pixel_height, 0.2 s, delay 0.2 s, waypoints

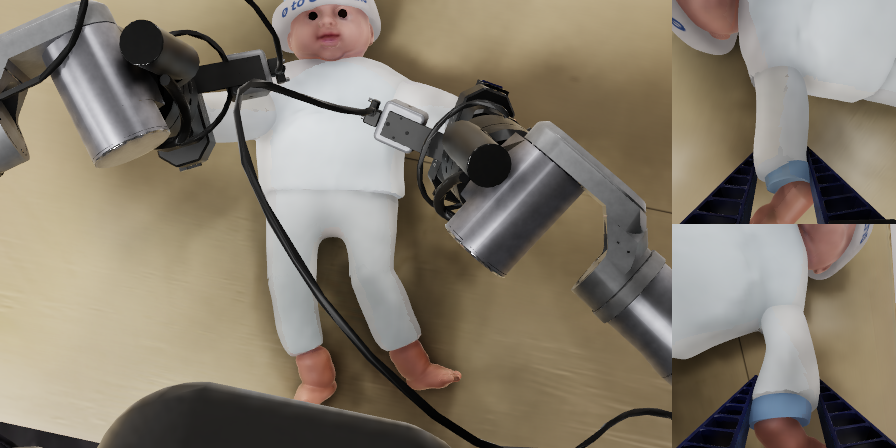R 131 951 273, -15 87 47, 34 -40 85, 53. L -150 944 277, 18 97 18, 27 13 -95, 45. Camera 1055, 0 99 17, 100 0 0

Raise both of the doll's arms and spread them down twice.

R463131078493508515498 L184126085493497489498
